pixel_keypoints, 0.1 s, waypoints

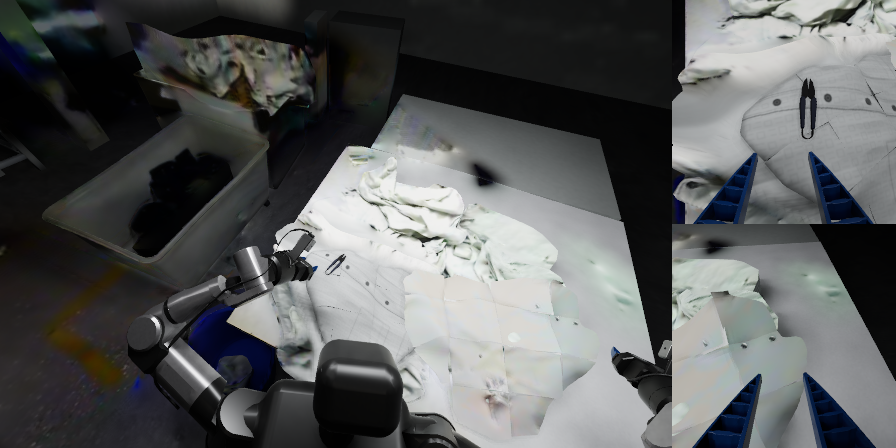R 766 349 758, 38 -13 92, 86 41 -30, 40. L -90 133 962, 42 0 91, 78 50 -36, 47. Camera 1099, 3 -63 -77

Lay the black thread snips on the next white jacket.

R815738500771686502801706498 L448567489479569488461550492
